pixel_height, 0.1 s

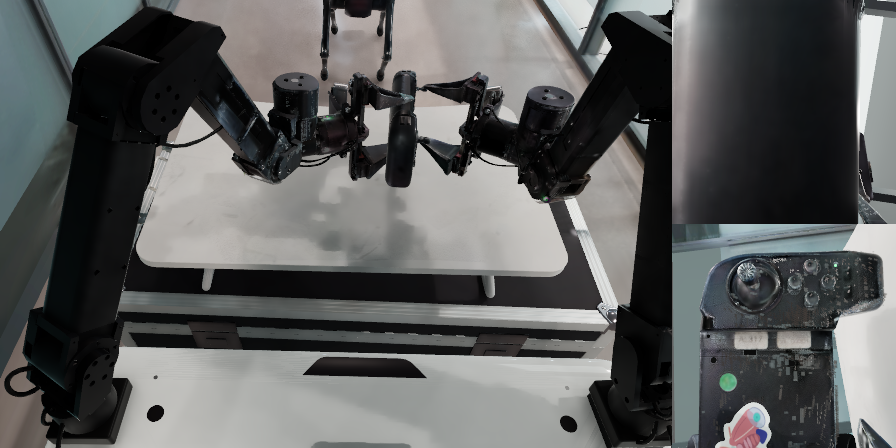R 150 459 638, -81 7 58, -1 99 -13, 86. L 109 453 609, 93 7 35, 3 -99 14, 79. Camera 619, 1 75 66, 100 -1 0

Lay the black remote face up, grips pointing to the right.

R423114160501501499501 L403123166500500500459
